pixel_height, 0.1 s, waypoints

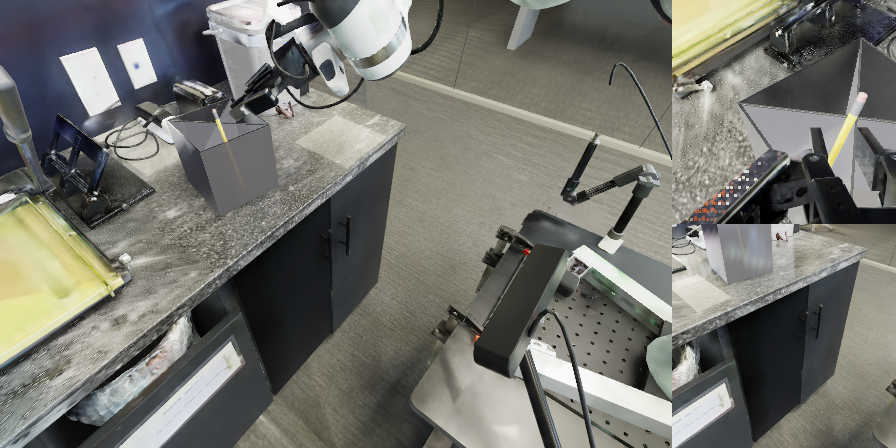R -183 337 620, -82 55 -14, -13 5 99, 23. Camera 909, 0 72 69, 100 0 0

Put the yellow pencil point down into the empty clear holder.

R275076633497499499499
